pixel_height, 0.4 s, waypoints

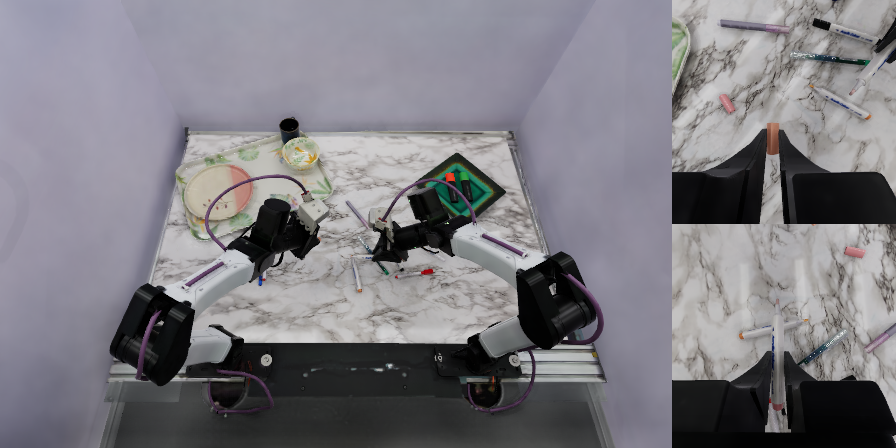R 110 863 406, -82 57 1, 5 4 100, 12. L -45 854 447, 65 55 52, 64 -3 -77, 11. Camera 966, 1 87 50, 100 -1 0

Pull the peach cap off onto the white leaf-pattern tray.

R375255103500500500488 L299227106503438500489
